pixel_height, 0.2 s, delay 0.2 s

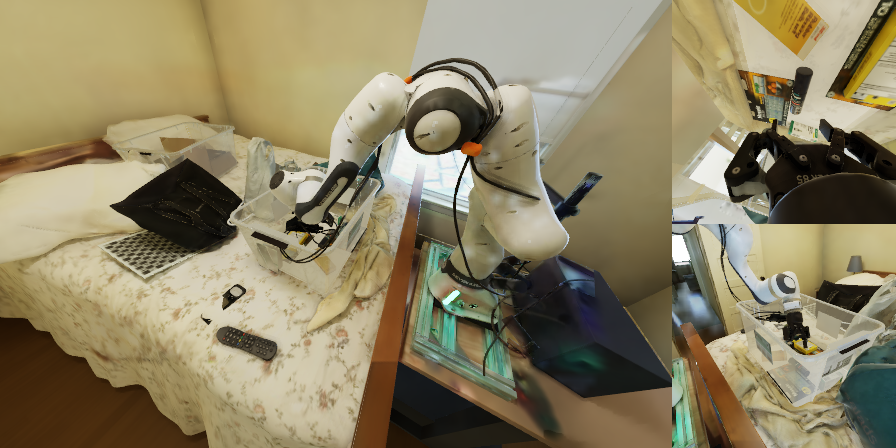R -18 571 701, 43 81 39, -88 29 37, 76. Camera 679, 4 63 78, 100 -7 0

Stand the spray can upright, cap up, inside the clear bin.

R321224099501496501499
